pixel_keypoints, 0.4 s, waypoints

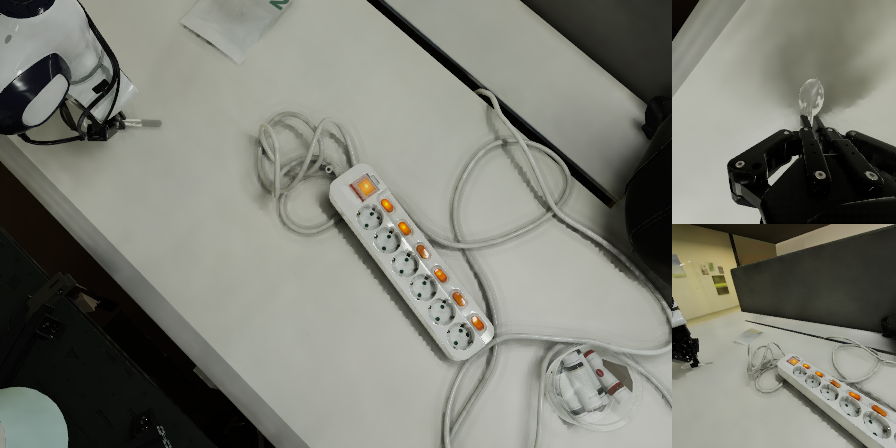R -335 -158 1101, -1 26 96, 1 -96 26, 9. Camera 1039, 0 -26 -97

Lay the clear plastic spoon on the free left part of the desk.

R257294501282369498284323503
